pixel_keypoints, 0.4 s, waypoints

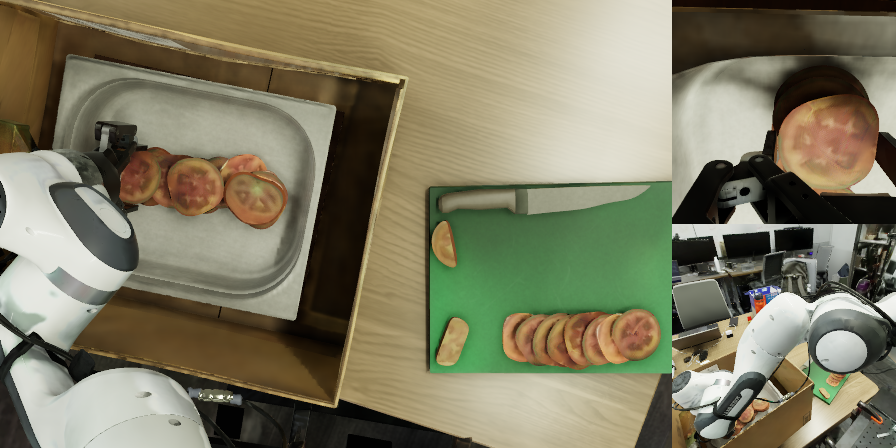R -254 -60 1214, 22 -12 97, 18 -97 -16, 69. Camera 1256, -6 12 -99

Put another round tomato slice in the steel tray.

R257442498295485498306375498
